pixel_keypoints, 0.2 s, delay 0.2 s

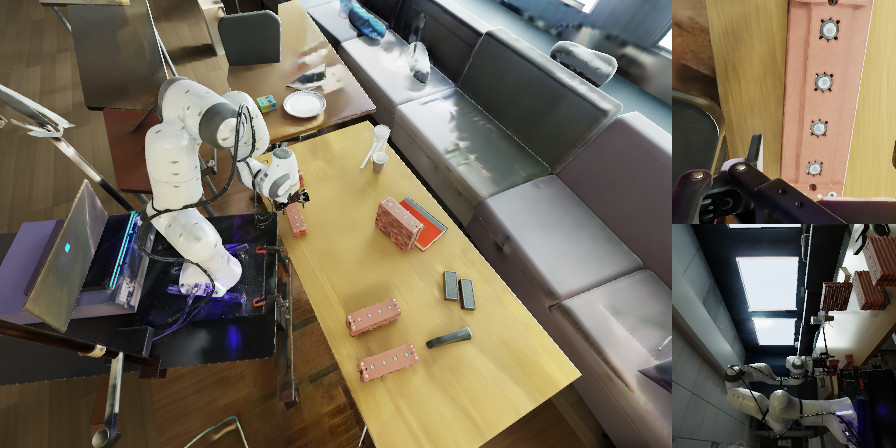R -188 -60 1319, -1 53 84, 92 -32 22, 89. Camera 1173, 1 -54 -84

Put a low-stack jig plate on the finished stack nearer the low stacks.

R455453508447482509468473505
